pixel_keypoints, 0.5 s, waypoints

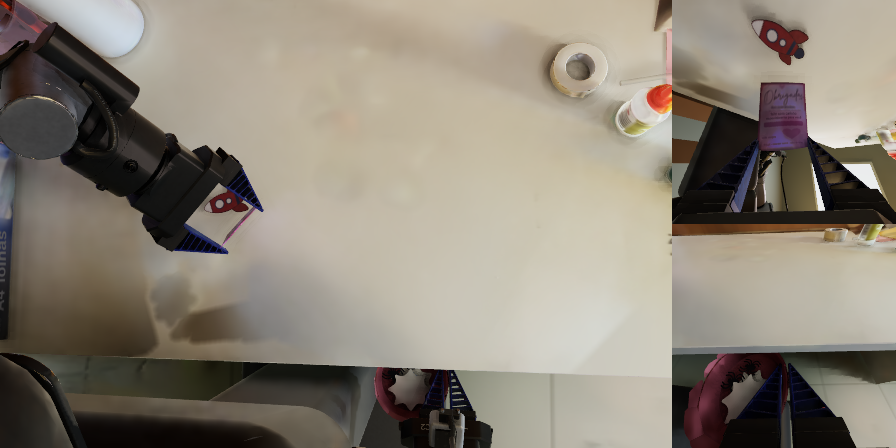R 161 216 862, 8 -80 59, 99 0 -15, 11. L -125 4 756, 56 43 71, 64 -77 -4, 70. Camera 842, -15 -7 -99

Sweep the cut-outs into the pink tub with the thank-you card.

R611845500602719499616720501 L325426500409471501384515499
